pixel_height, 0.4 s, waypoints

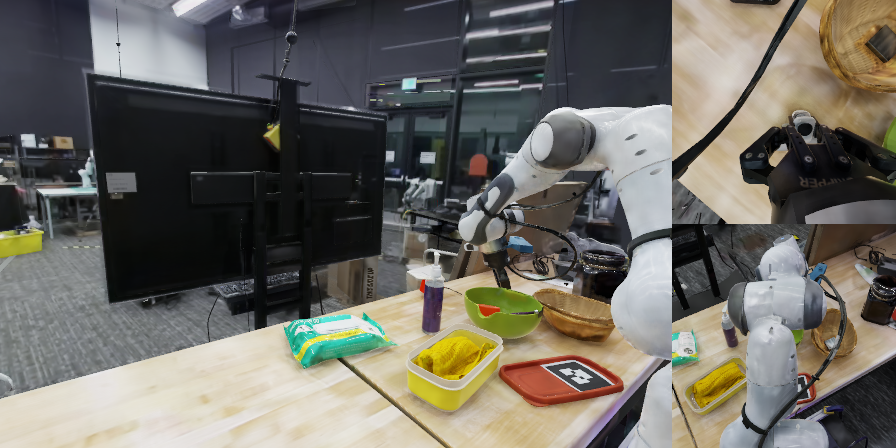R 563 407 1017, 33 94 -9, -27 0 -96, 33. Camera 429, 1 18 98, 100 -3 0

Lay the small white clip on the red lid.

R506262152500516500467
